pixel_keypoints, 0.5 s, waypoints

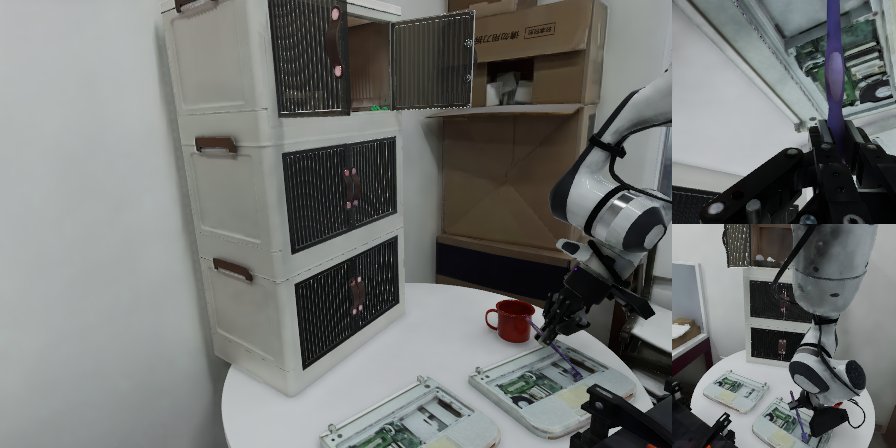R 426 234 833, -53 82 23, -6 24 -97, 13. Camera 580, -6 -96 -26

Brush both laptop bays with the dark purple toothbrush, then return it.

R734614482692677475696684489
